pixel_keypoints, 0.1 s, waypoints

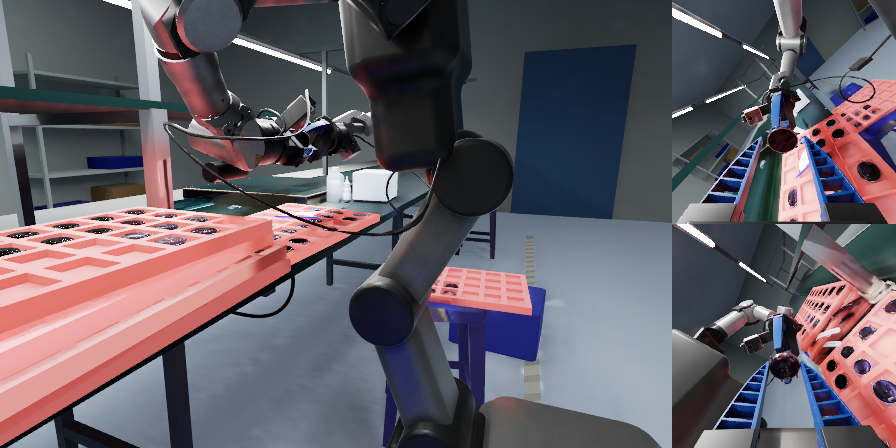R -77 -200 983, -36 20 -91, -47 81 36, 44. L -86 -193 959, 37 -19 91, 69 71 -13, 60. Camera 245, 0 -98 -21

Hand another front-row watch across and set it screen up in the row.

R488375500473361502463390498 L439377504476394504453359504
